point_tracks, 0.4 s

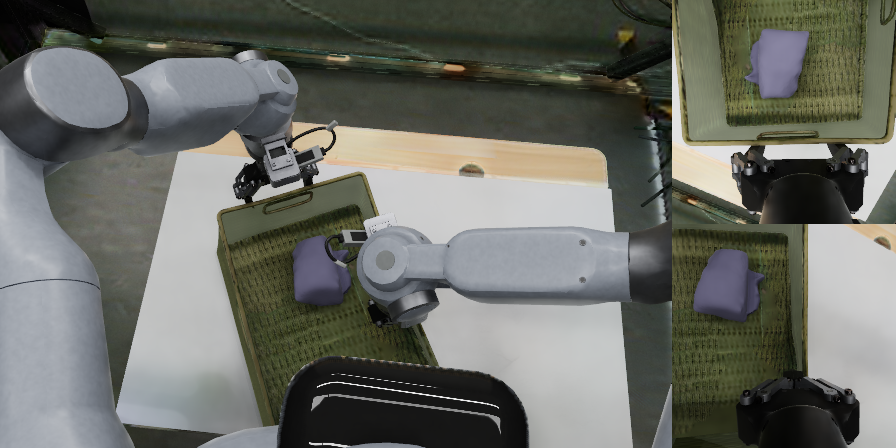R 104 145 1098, 12 32 94, 94 -34 -1, 0. L -94 -44 1194, 1 41 91, -94 31 -13, 90. Camera 1130, 0 -45 -89
0: (400.7, 301.5, 0.985)
1: (397.5, 320.6, 1.098)
2: (409.7, 316.2, 1.098)
10: (273.0, 162.6, 1.085)
11: (247.9, 207.8, 1.187)
12: (310.6, 188.0, 1.201)

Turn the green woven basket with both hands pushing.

0: (425.8, 296.8, 0.989)
1: (423.0, 313.5, 1.103)
2: (435.2, 309.2, 1.102)
10: (280.0, 169.1, 1.087)
11: (259.2, 225.1, 1.179)
12: (318.5, 197.6, 1.200)
